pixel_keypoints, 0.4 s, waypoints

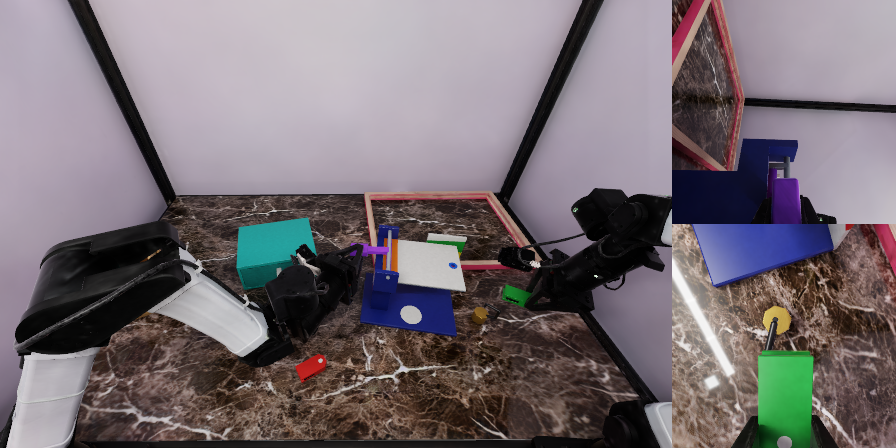R 377 143 557, -30 61 74, 46 -58 67, 27. L 44 57 584, 57 -57 59, -11 -77 -63, 14. Camera 581, -1 -76 -65

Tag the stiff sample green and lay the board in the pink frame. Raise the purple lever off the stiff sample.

R716502518666569514663558484 L487606500521535505522549496
